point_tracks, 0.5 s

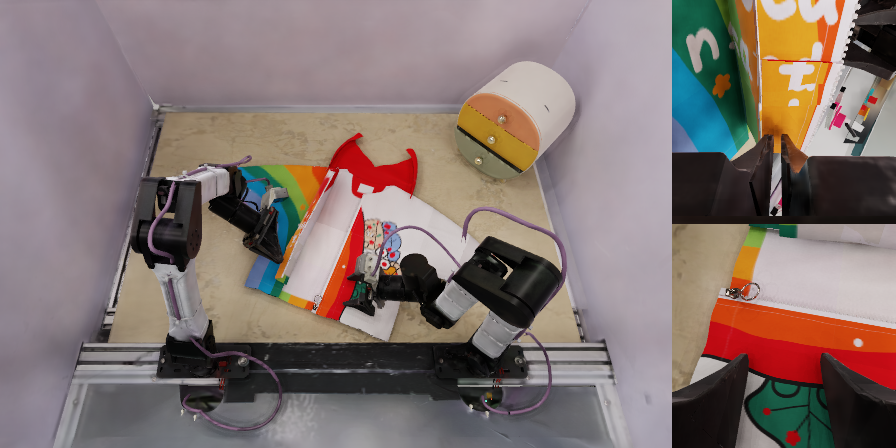R 30 157 972, -93 0 36, 18 -88 44, 57. L -135 77 973, 78 54 33, 52 -25 -82, 7. Camera 971, 0 -46 -89
0: (398.7, 293.4, 0.928)
1: (346.1, 305.6, 0.955)
2: (351.3, 275.0, 0.989)
10: (236.0, 229.4, 0.933)
11: (281.6, 255.3, 0.962)
12: (277.0, 257.5, 0.984)

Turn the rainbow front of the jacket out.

0: (400.2, 295.7, 0.932)
1: (348.3, 308.3, 0.962)
2: (353.6, 278.2, 0.997)
10: (228.6, 230.5, 0.951)
11: (273.5, 255.9, 0.978)
12: (270.7, 257.3, 0.995)
